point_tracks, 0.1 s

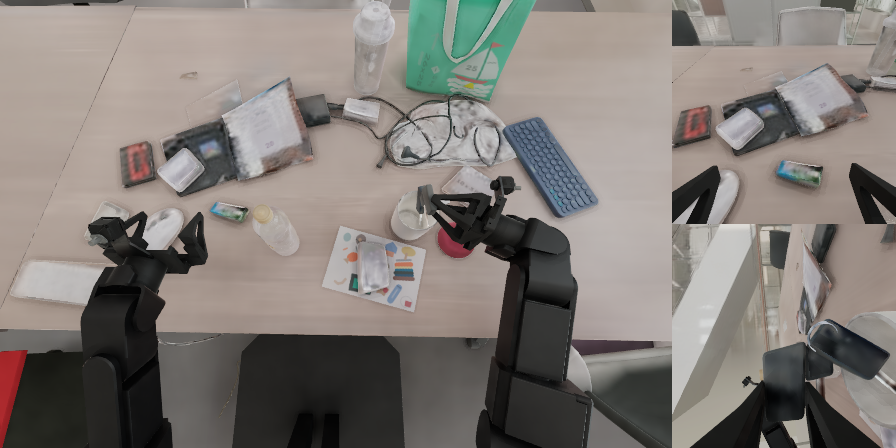R 179 -34 475, -86 -44 27, 9 39 92, 30. L -292 -9 469, 2 -79 61, 100 1 -2, 99. Camera 625, -1 -29 -96
0: (505.6, 234.7, 0.443)
1: (439.9, 197.9, 0.452)
2: (432.8, 210.8, 0.499)
10: (138.2, 282.1, 0.396)
11: (203.8, 219.3, 0.468)
12: (137.0, 218.6, 0.471)

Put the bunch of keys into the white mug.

0: (500.5, 237.4, 0.459)
1: (436.5, 203.0, 0.474)
2: (431.2, 212.9, 0.510)
10: (138.2, 282.1, 0.396)
11: (203.7, 219.3, 0.468)
12: (137.0, 218.7, 0.471)
